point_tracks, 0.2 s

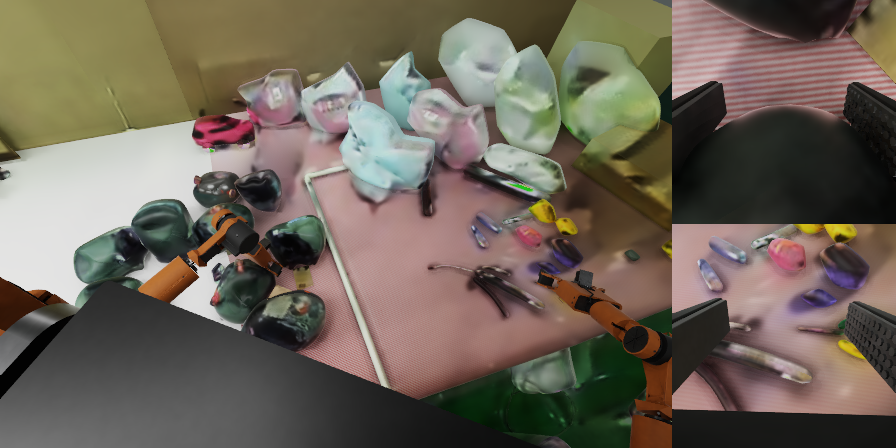R 578 138 835, 24 -17 96, 95 26 -19, 73. L -208 134 986, 12 44 89, 85 43 -32, 73. Base. Head 20 53. Camera 910, 0 -61 -80
0: (580.1, 294.3, 0.720)
1: (538.7, 271.7, 0.844)
2: (577.0, 282.2, 0.826)
10: (255.4, 253.8, 0.880)
11: (280.5, 274.8, 0.972)
12: (257.1, 260.6, 1.001)
base: (0.000, 0.000, 0.000)
head: (0.348, 0.919)

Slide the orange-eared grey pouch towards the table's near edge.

0: (580.1, 294.2, 0.720)
1: (538.8, 271.6, 0.844)
2: (577.1, 282.2, 0.826)
10: (245.4, 264.5, 0.859)
11: (271.9, 285.0, 0.951)
12: (248.4, 270.2, 0.981)
head: (0.346, 0.919)
